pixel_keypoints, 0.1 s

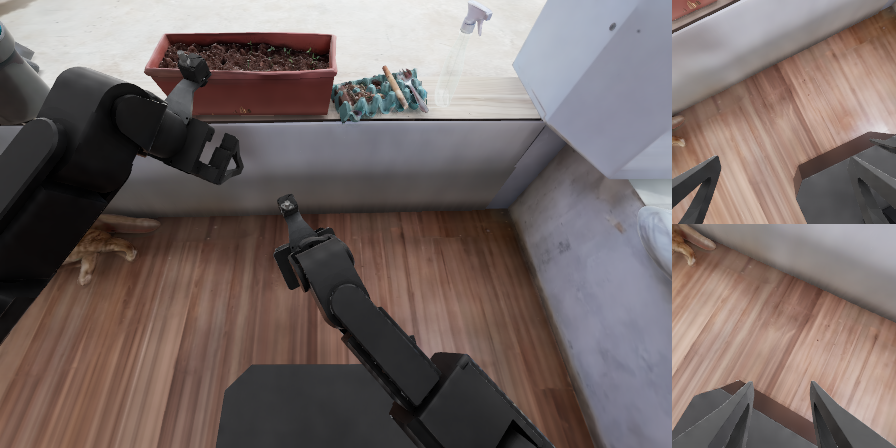R -65 52 558, -29 -2 96, 88 -41 26, 43. L -195 -104 463, 19 8 98, 91 37 -20, 99. Base. Camera 624, 1 -51 -86

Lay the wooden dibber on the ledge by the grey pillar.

R480555500449554499481530501 B510498498
